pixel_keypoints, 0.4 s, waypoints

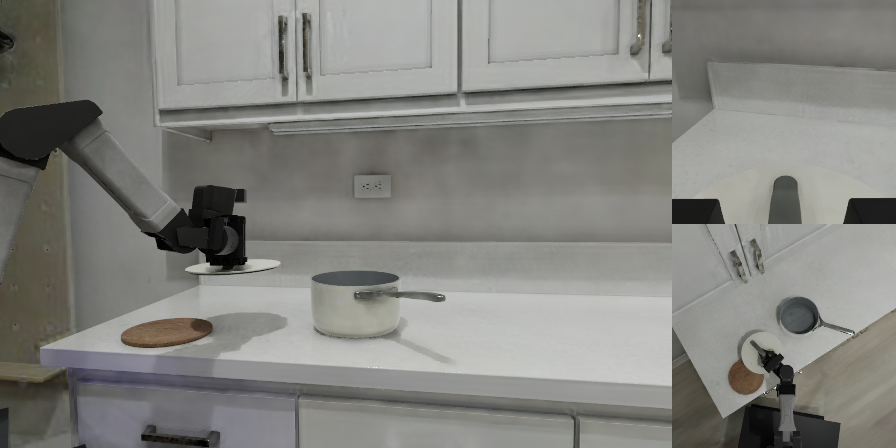R -224 81 945, -4 6 100, 100 -1 4, 19. Camera 283, -1 -100 -5

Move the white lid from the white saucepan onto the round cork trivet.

R323611493335602494344601494
